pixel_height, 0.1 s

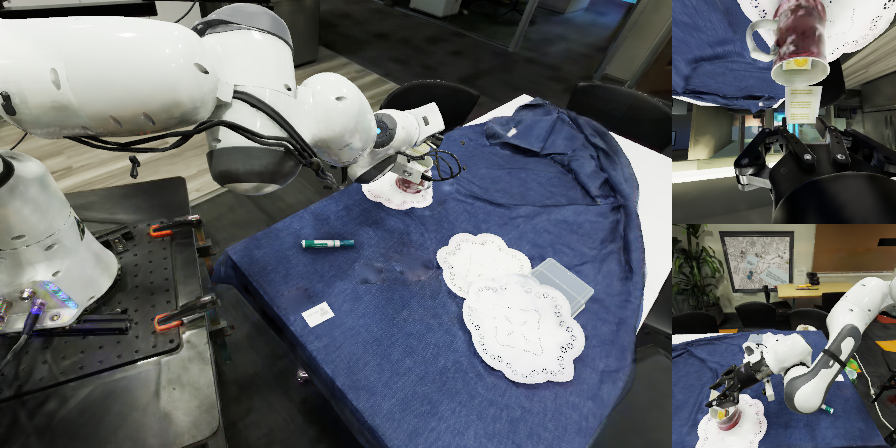R 290 505 855, 52 44 74, -82 0 57, 56. Camera 677, 6 72 69, 100 -9 0

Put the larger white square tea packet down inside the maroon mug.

R426134171499500501460
